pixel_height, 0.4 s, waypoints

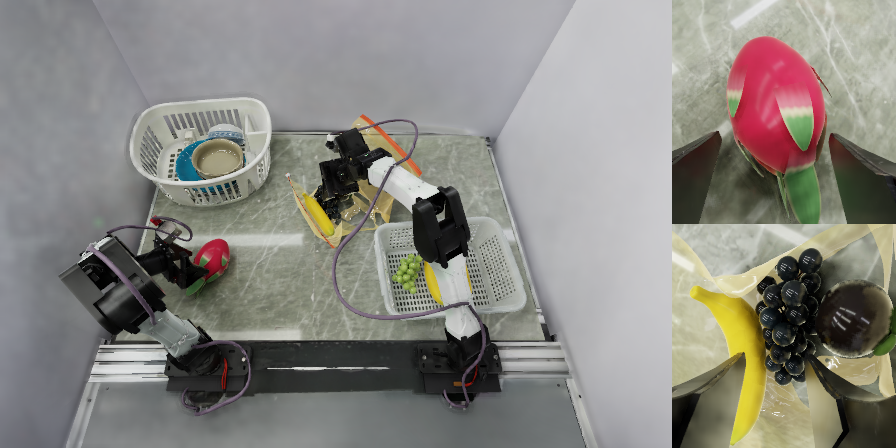R 0 881 630, -48 81 35, 84 31 44, 47. L -358 884 410, 68 47 56, 71 -22 -67, 87. Camera 962, 1 86 51, 100 -1 0

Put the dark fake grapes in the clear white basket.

R327195057500502500499 L192264116491490506501
